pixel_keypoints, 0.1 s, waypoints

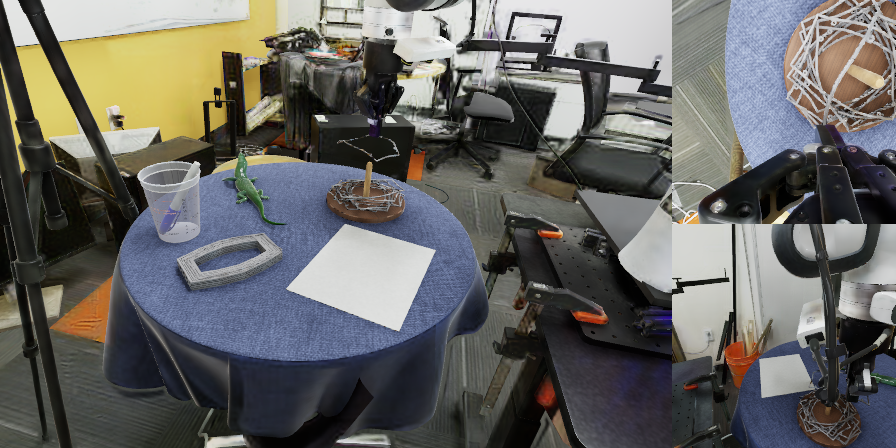R 79 -187 791, -6 86 51, -71 33 -63, 2. Camera 378, 6 -85 -52

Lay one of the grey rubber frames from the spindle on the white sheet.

R546266500542359498537362503
